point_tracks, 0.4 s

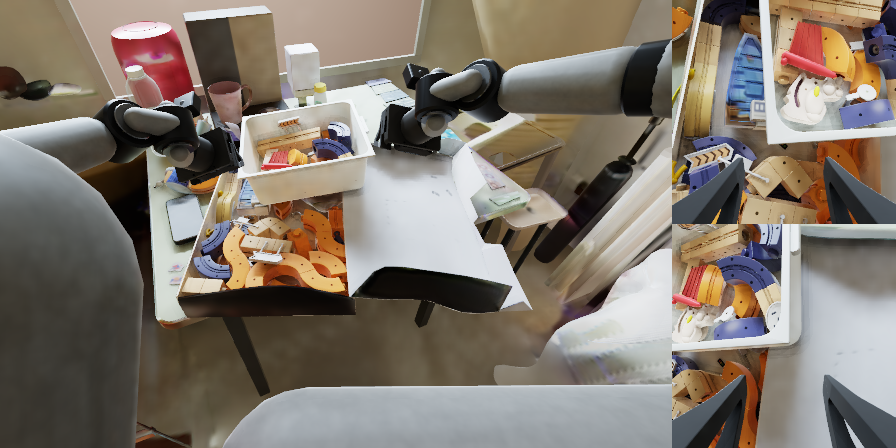R 103 -155 640, -33 7 94, 94 9 33, 49. L -209 -113 644, 22 3 98, 93 -30 -20, 49. Base. Camera 608, 1 -70 -71
0: (426.2, 121.2, 0.527)
1: (373.5, 140.5, 0.629)
2: (405.2, 146.5, 0.651)
10: (187.8, 150.7, 0.527)
11: (244.0, 159.8, 0.637)
12: (213.0, 171.8, 0.651)
base: (0.000, 0.000, 0.000)

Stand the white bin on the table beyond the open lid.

0: (426.2, 121.3, 0.527)
1: (373.6, 140.6, 0.629)
2: (405.2, 146.5, 0.651)
10: (187.8, 150.8, 0.527)
11: (243.9, 159.9, 0.637)
12: (213.0, 171.9, 0.651)
base: (0.019, -0.003, 0.011)
